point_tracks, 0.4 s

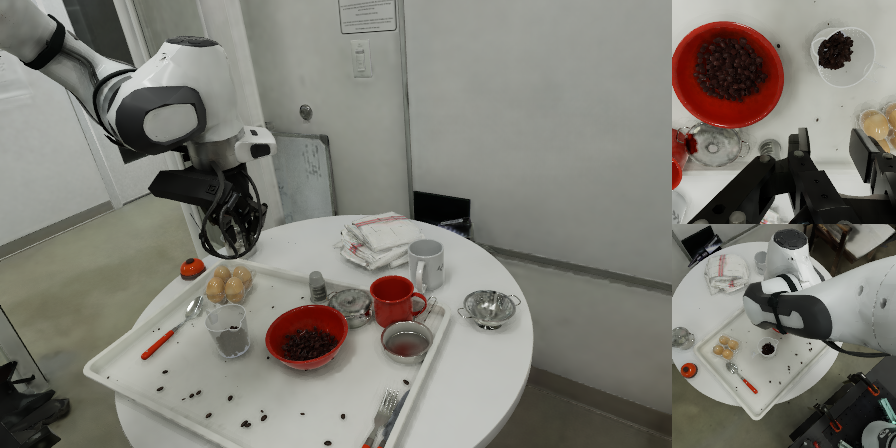R -172 31 760, 6 81 59, -91 -20 36, 32. Camera 620, -13 -88 -46
0: (226.3, 183.9, 0.689)
1: (252.7, 244.4, 0.750)
2: (228.7, 238.2, 0.769)

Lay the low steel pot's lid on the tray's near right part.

0: (265.1, 192.6, 0.725)
1: (287.9, 250.7, 0.782)
2: (264.3, 245.2, 0.802)
